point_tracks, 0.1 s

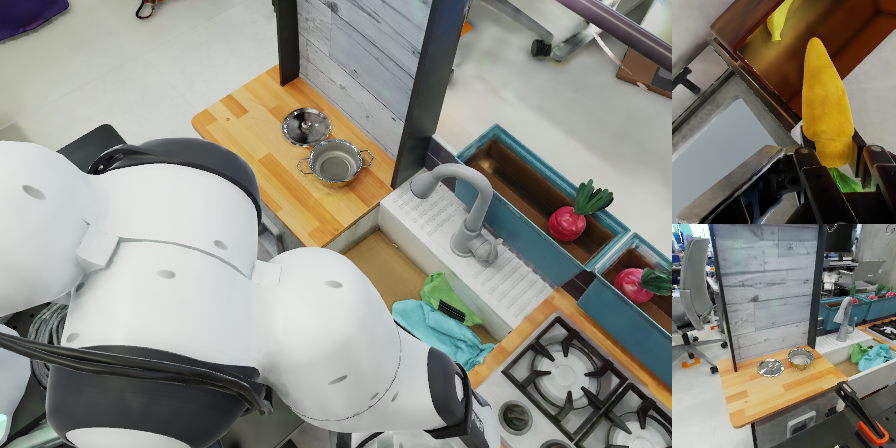R 128 330 914, 23 -3 97, -11 -99 -1, 27. Camera 881, 0 -47 -88
0: (405.7, 454.2, 0.798)
1: (414.9, 436.5, 0.914)
2: (411.6, 408.2, 0.914)

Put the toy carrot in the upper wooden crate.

0: (408.6, 454.7, 0.805)
1: (418.6, 430.6, 0.921)
2: (417.0, 418.6, 0.922)
